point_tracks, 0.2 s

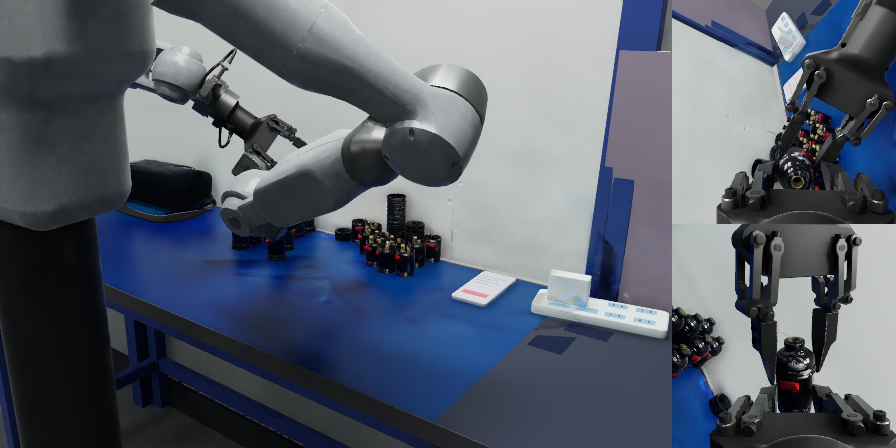R -31 -91 1236, 27 -19 94, 56 -76 -32, 34. L -55 -106 1227, 82 56 16, -53 83 -16, 48. Camera 475, 0 -95 -31
0: (298.5, 184.2, 1.123)
1: (311.5, 187.0, 1.245)
2: (327.4, 164.5, 1.227)
10: (253.5, 130.8, 1.207)
11: (297.2, 182.5, 1.222)
12: (316.6, 153.2, 1.232)

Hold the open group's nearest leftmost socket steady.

0: (299.9, 184.8, 1.123)
1: (315.1, 184.7, 1.242)
2: (326.9, 168.1, 1.229)
10: (251.2, 128.7, 1.210)
11: (294.1, 181.6, 1.225)
12: (315.2, 149.5, 1.236)
